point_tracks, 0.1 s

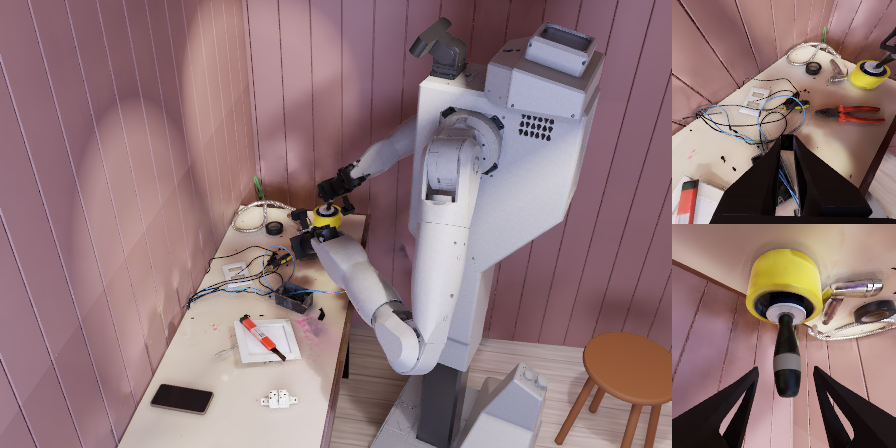R -30 -111 2283, -39 21 89, -83 33 -44, 64. L -122 69 1949, -47 13 87, 83 -27 49, 16. Base. Camera 1335, 0 -83 -56
0: (341.2, 183.4, 2.175)
1: (337.4, 188.8, 2.301)
2: (317.6, 196.2, 2.264)
10: (313.3, 242.7, 1.845)
11: (300.8, 245.2, 1.958)
12: (290.6, 248.6, 1.940)
base: (0.000, 0.000, 0.000)

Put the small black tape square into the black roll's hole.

0: (343.3, 182.7, 2.162)
1: (339.6, 188.1, 2.288)
2: (319.6, 195.5, 2.251)
10: (314.0, 239.1, 1.873)
11: (301.4, 242.5, 1.986)
12: (292.0, 245.7, 1.969)
